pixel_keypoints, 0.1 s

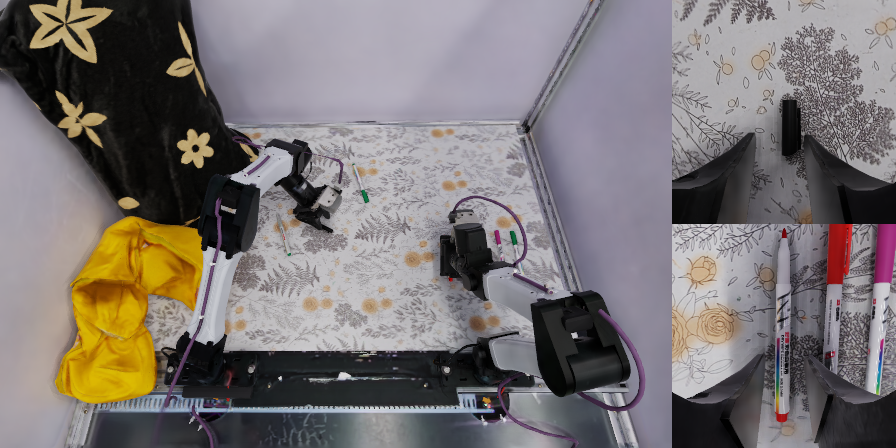R 292 97 1038, 0 -18 98, 100 -4 -1, 28. L -34 -8 1097, 63 63 44, -48 77 -41, 34. Camera 972, -2 -50 -87

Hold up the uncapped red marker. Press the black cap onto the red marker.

R626574510605548507621548507 L458455505482513501493487505
